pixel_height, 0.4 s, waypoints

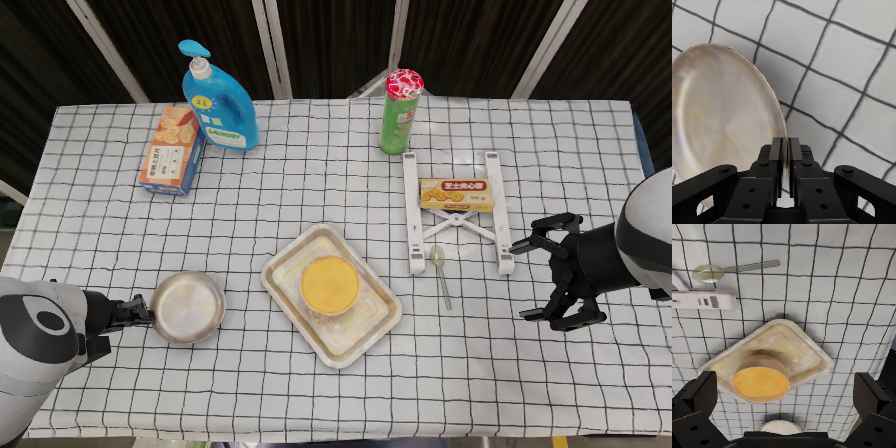R 251 589 152, -49 87 0, 0 0 -100, 85. L -361 769 136, 32 94 13, -88 34 -34, 4. Camera 839, -2 92 38, 100 2 0

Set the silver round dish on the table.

R522282250 L150325037499501499496
